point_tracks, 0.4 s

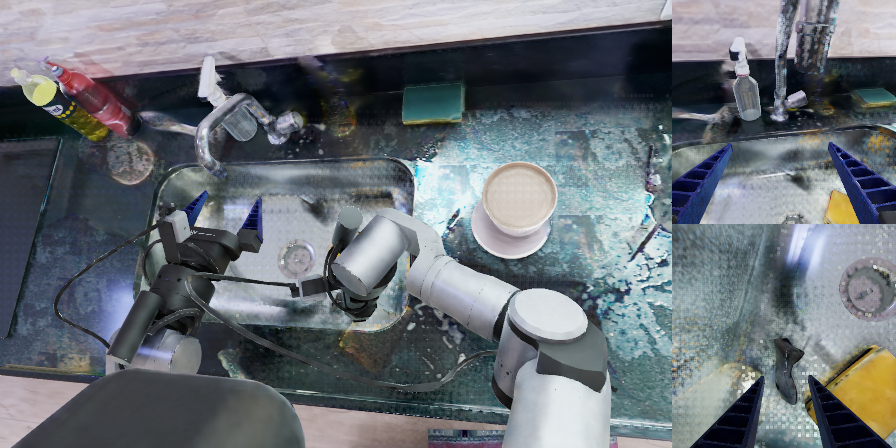R 27 141 1010, -17 39 90, -16 -92 37, 48. L -177 -43 883, 28 -83 48, 93 11 -35, 103. Camera 1005, -27 -31 -91
0: (363.7, 278.7, 0.902)
1: (353.1, 314.6, 0.998)
2: (347.0, 280.5, 1.023)
10: (201.3, 260.3, 0.825)
11: (262.8, 202.3, 0.861)
12: (199.6, 195.1, 0.904)

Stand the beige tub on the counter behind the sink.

0: (384.2, 269.9, 0.823)
1: (363.4, 303.7, 0.924)
2: (360.8, 266.1, 0.944)
